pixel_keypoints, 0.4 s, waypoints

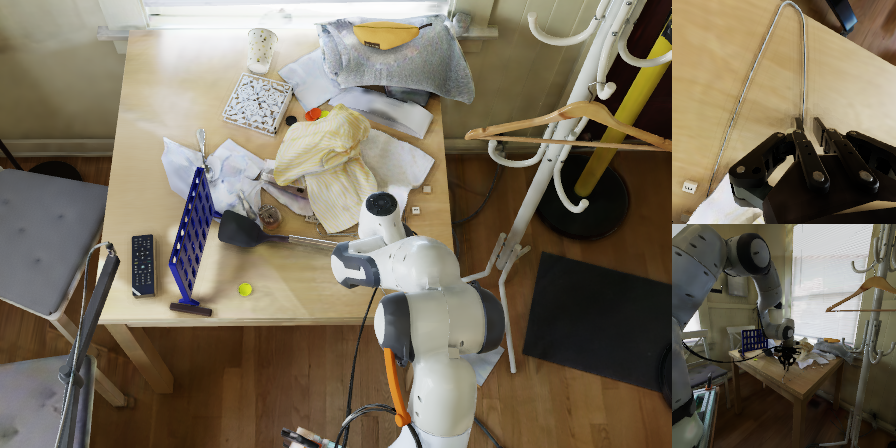R 92 117 1970, -1 47 88, -90 39 -21, 20. Camera 1835, 0 -45 -89

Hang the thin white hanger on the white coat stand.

R539539506546564506528576506
